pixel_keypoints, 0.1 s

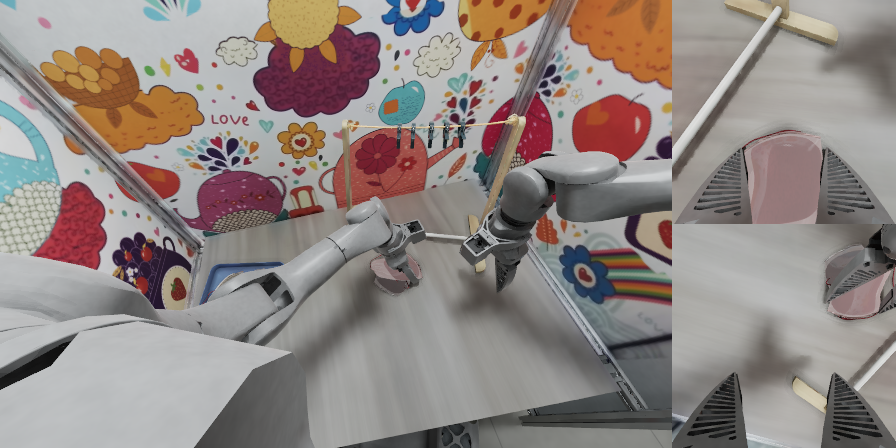R 380 117 709, 16 56 81, -45 -69 57, 118. L 228 132 864, 46 44 77, 27 76 -60, 102. Base. Head 15 55. Camera 818, -14 -59 -80

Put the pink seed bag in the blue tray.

R658533500666601497625535503 L560542500578585504563542497 B500500500
